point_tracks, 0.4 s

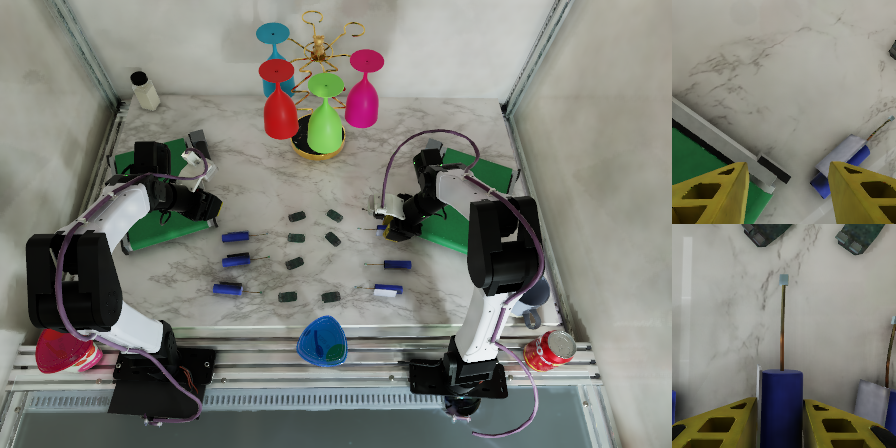R 123 13 1035, -52 42 74, -1 -87 49, 22. L -292 -50 995, 39 4 92, 84 39 -38, 41. Camera 946, 3 -49 -87
0: (420.7, 207.0, 0.946)
1: (387.8, 237.1, 1.025)
2: (386.7, 221.8, 1.045)
10: (171.0, 197.5, 0.885)
11: (219.5, 207.5, 0.983)
12: (200.2, 197.6, 1.006)

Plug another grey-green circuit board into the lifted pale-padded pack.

0: (424.8, 204.3, 0.921)
1: (390.7, 231.7, 1.004)
2: (390.1, 224.2, 1.014)
10: (192.7, 201.6, 0.897)
11: (244.4, 217.4, 0.975)
12: (233.1, 199.9, 1.006)
